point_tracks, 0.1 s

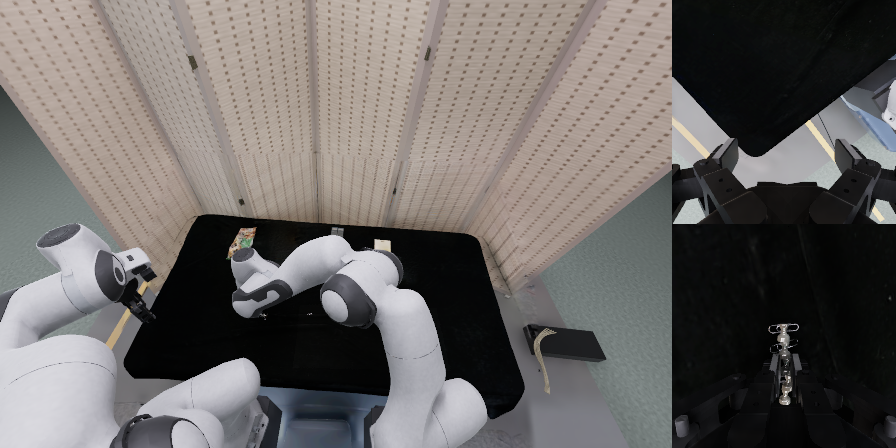R -307 342 1070, -6 76 65, -25 62 -74, 10. L -540 236 773, -3 66 75, 73 53 -43, 85. Camera 1067, 2 -65 -76
0: (252.7, 293.5, 0.992)
1: (258.9, 308.5, 1.082)
2: (255.3, 315.1, 1.059)
10: (119.8, 287.2, 0.682)
11: (152.1, 320.6, 0.750)
12: (135.8, 296.0, 0.795)

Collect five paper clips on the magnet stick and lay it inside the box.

0: (252.3, 290.7, 0.981)
1: (258.0, 306.9, 1.067)
2: (255.6, 311.4, 1.052)
10: (119.8, 287.2, 0.683)
11: (152.1, 320.5, 0.751)
12: (135.8, 296.0, 0.795)
